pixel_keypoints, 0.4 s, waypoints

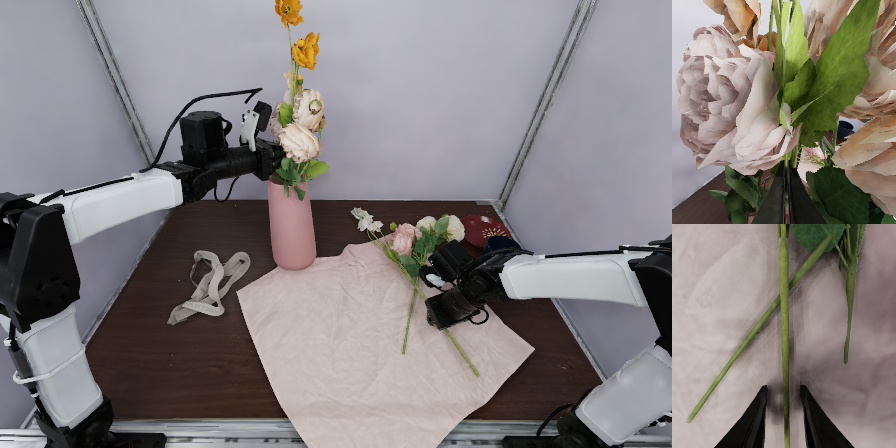R 235 218 737, -13 53 84, 93 -23 29, 33. L -107 -161 705, 78 -30 55, 62 46 -63, 2. Camera 667, 1 -77 -64

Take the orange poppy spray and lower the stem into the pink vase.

R625617502592648502611637501 L407421529458412534455408528
